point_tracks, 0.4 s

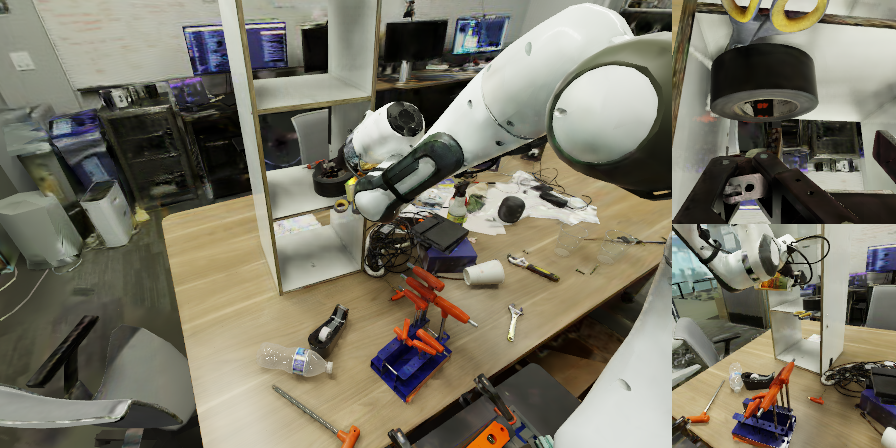R -6 -143 873, -36 12 92, -88 27 -38, 66. Camera 832, 0 -81 -59
0: (351.9, 157.3, 0.762)
1: (347.4, 167.9, 0.889)
2: (319.4, 174.6, 0.856)

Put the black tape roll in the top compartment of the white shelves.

0: (338.7, 158.5, 0.821)
1: (336.3, 167.6, 0.948)
2: (309.5, 173.8, 0.916)
